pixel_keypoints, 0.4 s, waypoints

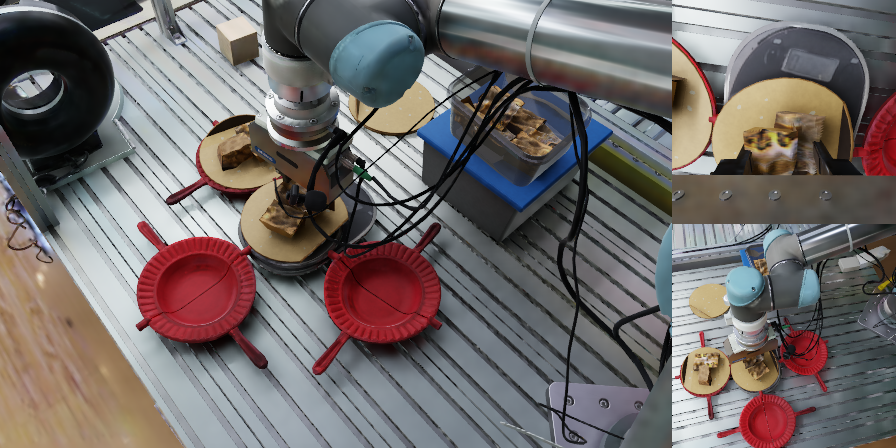R -48 -43 835, -2 58 81, 74 55 -37, 49. Camera 729, 2 -59 -81

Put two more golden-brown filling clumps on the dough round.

R466379511448441513489486506
